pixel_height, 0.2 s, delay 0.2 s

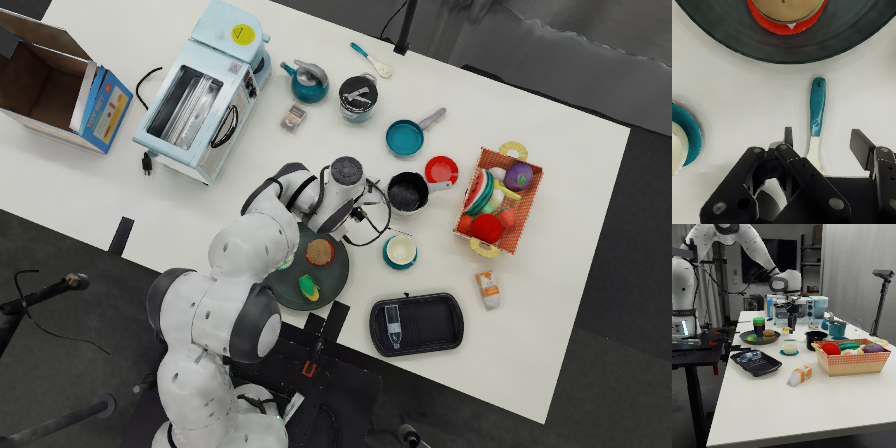R 25 1330 282, 0 100 -2, -70 2 71, 59. Camera 1395, 0 98 17, 100 0 0

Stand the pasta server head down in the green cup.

R345209024503502500501
